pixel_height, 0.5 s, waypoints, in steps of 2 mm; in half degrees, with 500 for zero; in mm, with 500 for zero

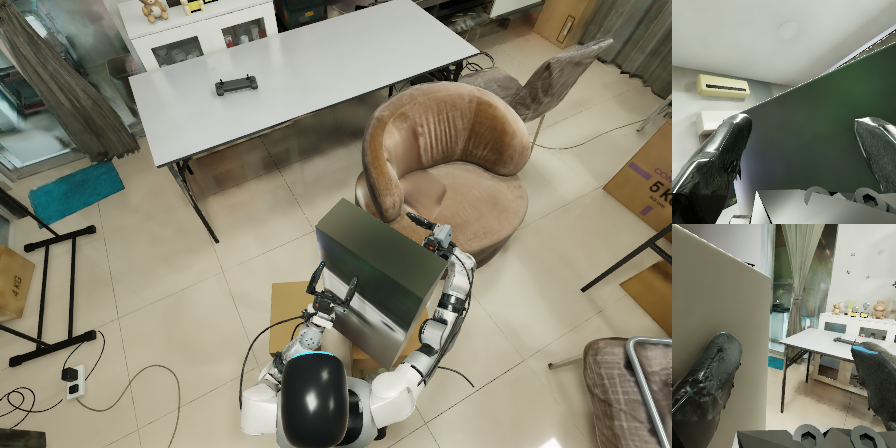R 153 765 490, -83 -22 51, 53 -4 85, 76. L -15 756 359, 41 -65 64, 91 30 -27, 76. Camera 1887, -2 83 55, 100 3 0

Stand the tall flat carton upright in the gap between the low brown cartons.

R392233564505486497501 L342271562498498504501
